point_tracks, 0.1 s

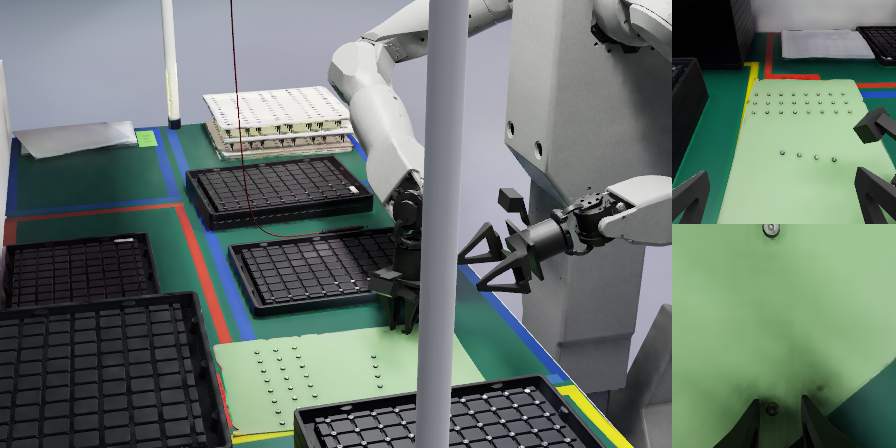R 113 176 1838, -11 97 23, -85 -21 49, 26. L 212 73 1638, -92 38 -8, -23 -38 90, 89. Camera 891, 0 -92 -39
0: (410.1, 258.9, 1.811)
1: (413.0, 328.9, 1.827)
2: (389.7, 322.0, 1.849)
10: (543.8, 241.2, 1.647)
11: (461.5, 256.7, 1.687)
12: (486.0, 286.2, 1.589)

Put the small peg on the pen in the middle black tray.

0: (410.8, 259.5, 1.810)
1: (409.0, 327.9, 1.832)
2: (396.4, 324.3, 1.844)
10: (544.4, 240.8, 1.645)
11: (461.9, 256.4, 1.684)
12: (486.6, 285.8, 1.587)
